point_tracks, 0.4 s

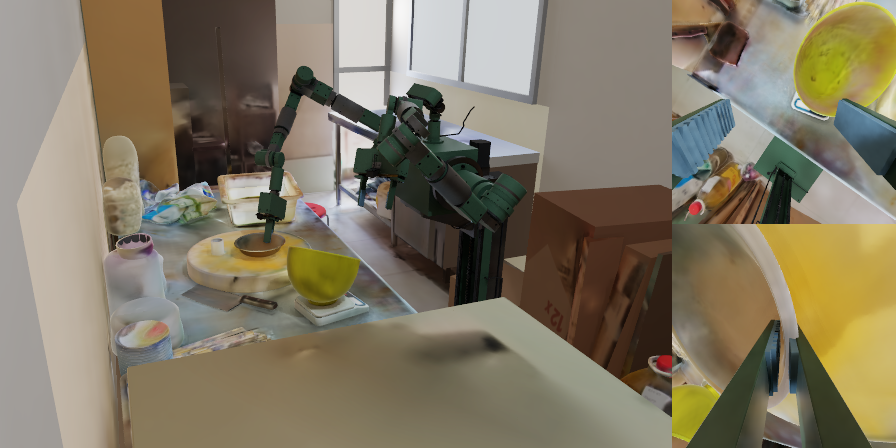R -236 51 2080, -13 99 -10, 26 13 96, 6. L 109 -59 1673, -16 98 -6, -80 -10 59, 86. Camera 843, 0 -94 -34
0: (272.9, 204.8, 2.092)
1: (266.6, 238.4, 2.067)
2: (269.4, 239.2, 2.092)
10: (381.8, 160.9, 1.681)
11: (359.3, 201.6, 1.704)
12: (391.3, 204.4, 1.642)

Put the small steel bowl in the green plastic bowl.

0: (272.8, 200.5, 2.087)
1: (266.8, 234.2, 2.065)
2: (268.9, 234.9, 2.084)
